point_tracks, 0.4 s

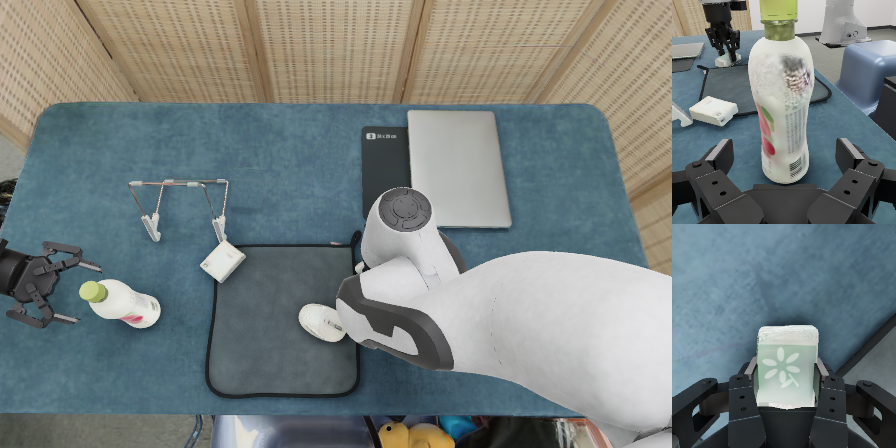R 82 99 842, -2 36 93, -75 61 -26, 42. L -447 127 744, 90 34 26, -25 91 -33, 85. Camera 845, 2 -36 -93
0: (384.1, 255.6, 0.730)
1: (387.3, 263.2, 0.850)
2: (365.4, 282.8, 0.834)
10: (13.2, 273.6, 0.713)
11: (73.6, 323.4, 0.726)
12: (99.9, 266.9, 0.761)

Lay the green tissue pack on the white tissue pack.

0: (383.0, 247.3, 0.694)
1: (386.2, 256.0, 0.814)
2: (364.0, 277.2, 0.798)
10: (10.5, 271.6, 0.705)
11: (70.7, 322.4, 0.715)
12: (98.3, 265.5, 0.753)
